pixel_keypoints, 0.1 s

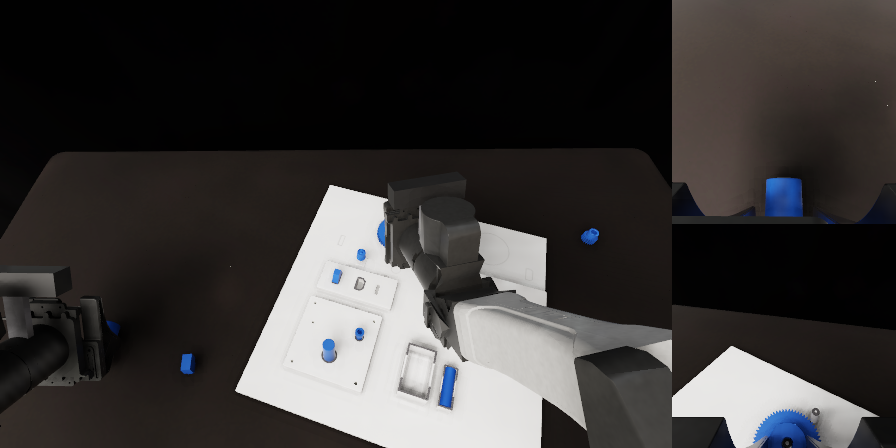R 101 15 645, -19 -50 85, 98 -17 12, 30. L -327 166 542, 1 -18 98, 100 1 -1, 50. Camera 559, -1 -59 -80

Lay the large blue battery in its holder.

R589566489556515506567513501 L194762500285682500239681500
